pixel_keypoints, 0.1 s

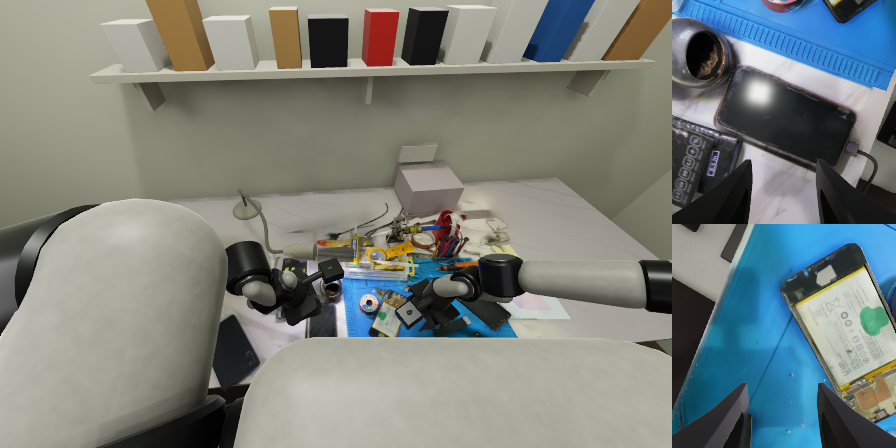R 200 239 584, -23 77 60, -51 -62 59, 37. L -52 188 545, 35 53 77, 42 65 -63, 34. Base. Camera 683, 0 -69 -72

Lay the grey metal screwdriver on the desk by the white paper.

R604601500588657504573632496 L451597500483639496473605504 B500490500
